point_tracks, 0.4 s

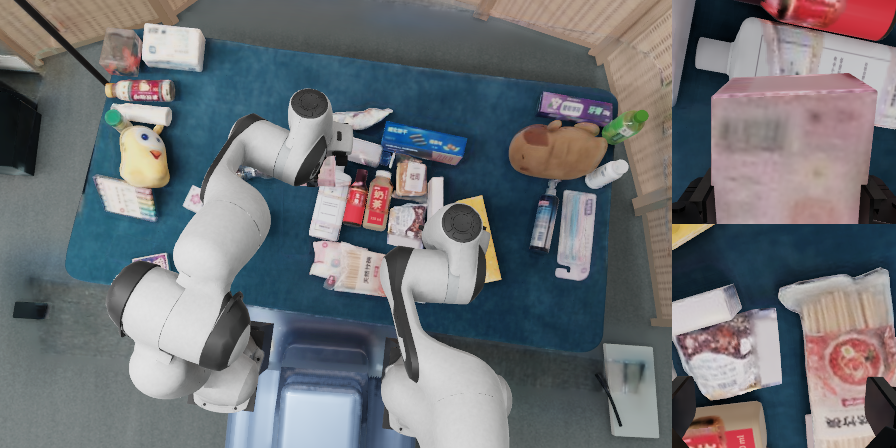R 216 47 1296, 0 15 99, -32 94 -14, 85. L -54 -136 1371, -2 27 96, -3 96 -27, 58. Camera 1507, 0 -15 -99
0: (440.3, 238.1, 1.177)
1: (437.6, 223.1, 1.303)
2: (424.2, 266.4, 1.289)
10: (312.4, 147.8, 1.255)
11: (313.0, 182.9, 1.360)
12: (314.2, 152.5, 1.382)

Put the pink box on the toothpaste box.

0: (440.3, 238.2, 1.177)
1: (437.7, 223.1, 1.303)
2: (424.1, 266.6, 1.289)
10: (263.4, 167.6, 1.239)
11: (267.0, 190.5, 1.353)
12: (271.0, 175.2, 1.360)
